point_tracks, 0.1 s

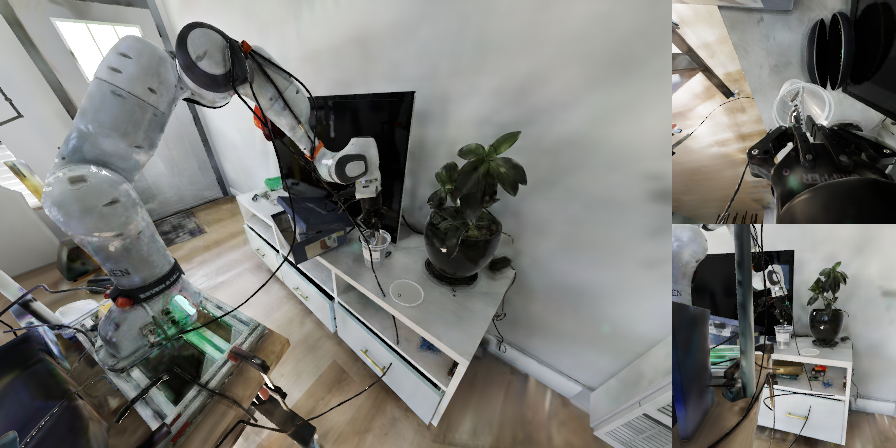R 149 33 816, 18 89 41, 85 -35 38, 19. Camera 842, -8 -84 -54
0: (371.3, 203.6, 0.766)
1: (370.9, 234.6, 0.808)
2: (378.8, 230.9, 0.823)

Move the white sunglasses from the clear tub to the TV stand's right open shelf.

0: (370.0, 185.1, 0.724)
1: (370.9, 218.2, 0.768)
2: (375.3, 216.5, 0.776)
